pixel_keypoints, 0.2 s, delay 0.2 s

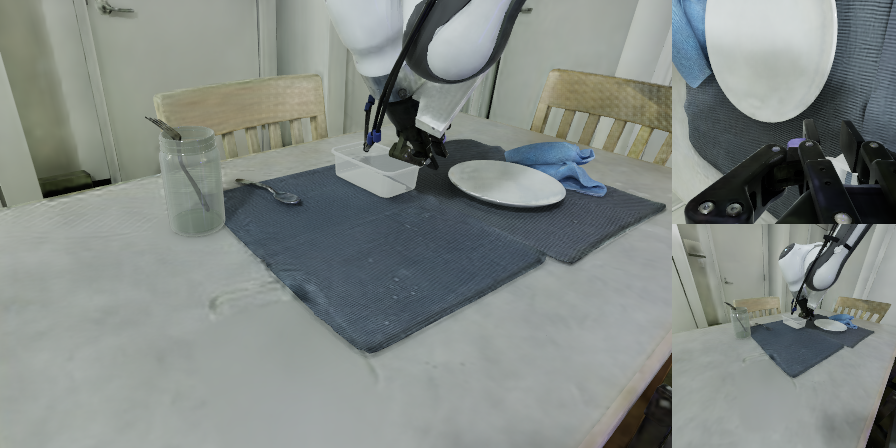R 162 -109 730, 45 51 74, -59 79 -18, 23. Camera 321, 4 -88 -47

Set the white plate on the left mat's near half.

R586370458626403461611444471
